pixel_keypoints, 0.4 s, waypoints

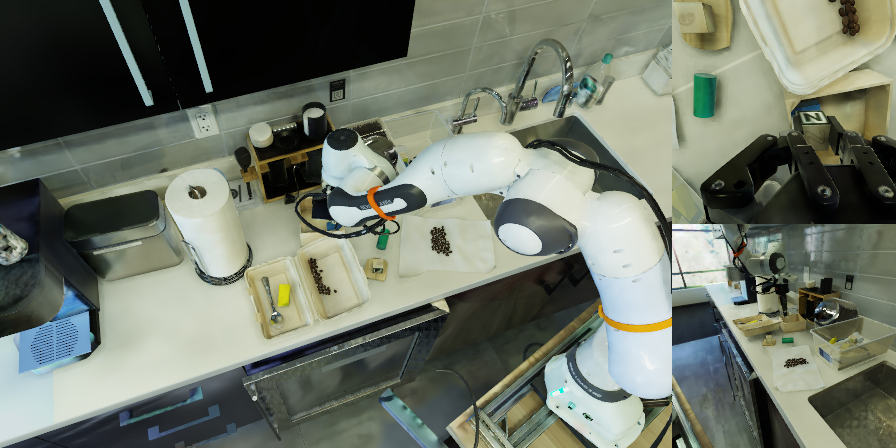R 2 -20 1303, -4 48 88, -99 -10 1, 30. Camera 1188, 0 -56 -83

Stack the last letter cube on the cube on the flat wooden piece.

R544510445546540449539538452
